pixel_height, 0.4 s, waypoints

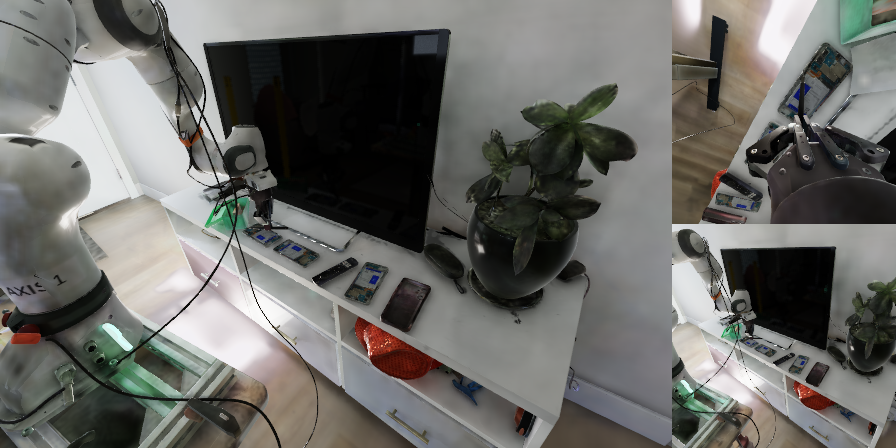R -285 567 905, 0 100 -1, 15 1 99, 10. Camera 631, -4 54 84, 100 8 0

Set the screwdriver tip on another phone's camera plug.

R271227068501456500490
